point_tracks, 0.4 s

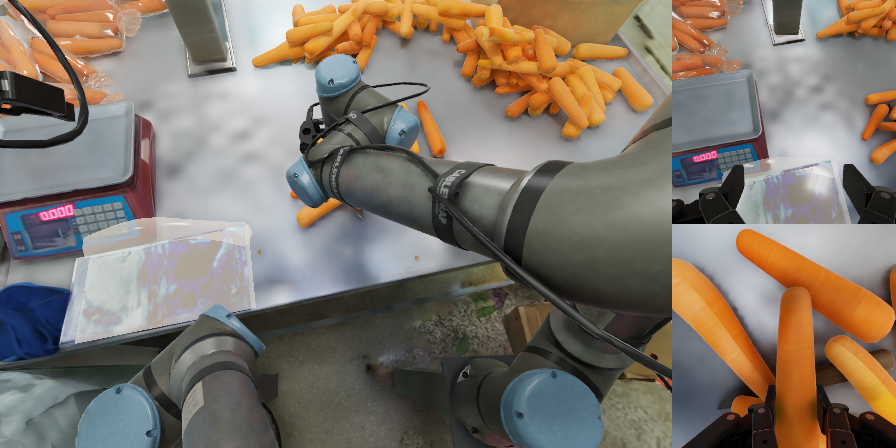R 32 -117 812, 8 40 91, 6 -92 39, 37. L -373 -136 406, -2 -9 100, 100 -2 2, 87. Camera 752, 0 -39 -92
0: (346.5, 147.1, 0.703)
1: (348.5, 186.8, 0.801)
2: (349.6, 167.1, 0.824)
10: (-87.2, 80.2, 0.286)
11: (79.1, 113.3, 0.407)
12: (-9.2, 114.6, 0.405)

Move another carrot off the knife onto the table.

0: (347.1, 135.4, 0.667)
1: (349.4, 171.7, 0.773)
2: (349.8, 164.5, 0.780)
